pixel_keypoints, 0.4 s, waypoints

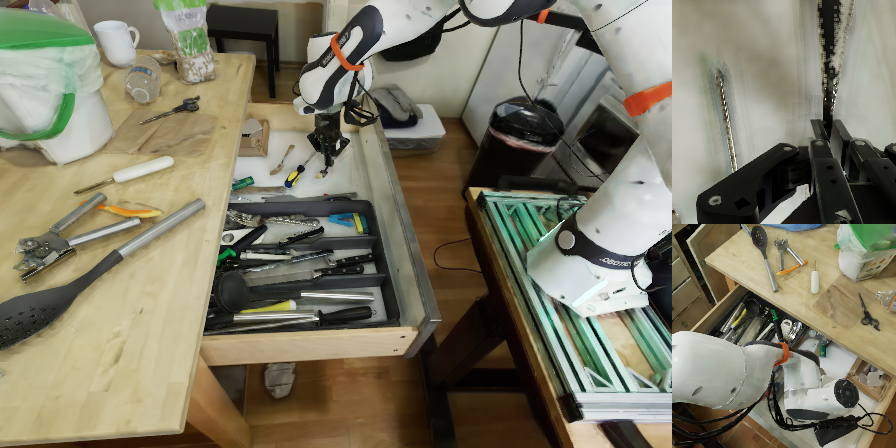R -20 -191 994, 2 74 67, 90 28 -33, 7. Camera 457, 7 -65 -75

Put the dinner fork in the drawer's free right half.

R491354508490407506495410509
